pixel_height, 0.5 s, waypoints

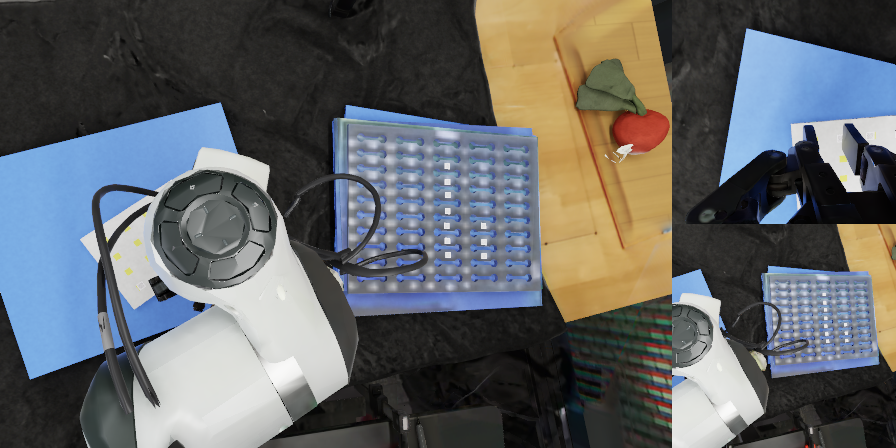R 12 630 4, 0 100 -3, -83 -1 -56, 21. Camera 720, 26 96 8, 97 -26 0

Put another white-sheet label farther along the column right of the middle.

R178254038503494500501
